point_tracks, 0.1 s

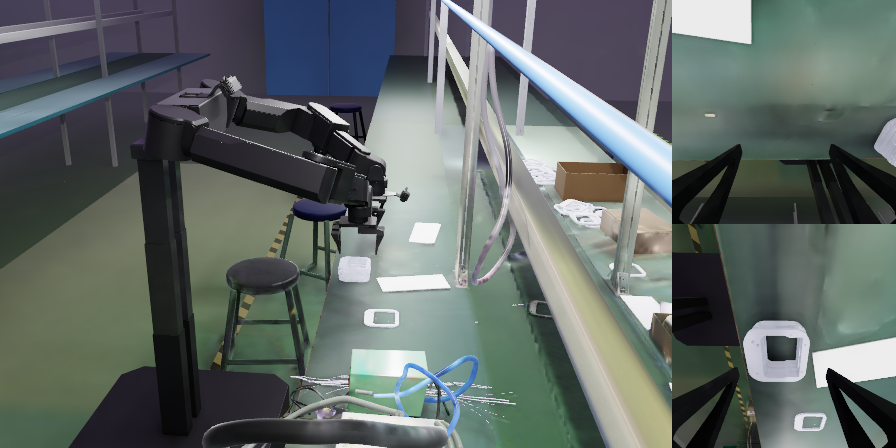R 62 73 1929, 1 94 35, 100 3 -10, 99. L 121 -10 2140, -2 94 35, -11 34 -93, 99. Camera 809, 0 -94 -34
0: (358.2, 209.9, 1.887)
1: (337.1, 249.2, 1.935)
2: (379.1, 250.5, 1.924)
10: (376.0, 184.3, 2.099)
11: (373.5, 227.5, 2.085)
12: (375.7, 214.7, 2.196)

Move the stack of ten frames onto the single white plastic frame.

0: (357.8, 212.9, 1.890)
1: (336.2, 252.1, 1.937)
2: (378.4, 253.8, 1.927)
10: (376.0, 184.4, 2.099)
11: (373.5, 227.6, 2.084)
12: (375.7, 214.7, 2.196)
